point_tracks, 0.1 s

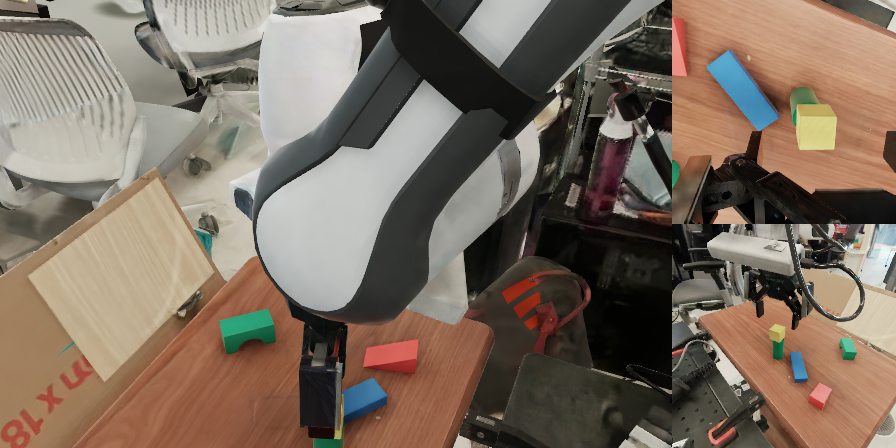R -7 150 592, 0 82 57, -9 57 -82, 88. Camera 574, 0 -81 -58
0: (327.1, 289.8, 0.523)
1: (333.7, 349.2, 0.636)
2: (320.9, 444.5, 0.547)

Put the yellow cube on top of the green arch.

0: (322.2, 311.6, 0.538)
1: (330.0, 369.6, 0.646)
2: (318.1, 453.9, 0.569)
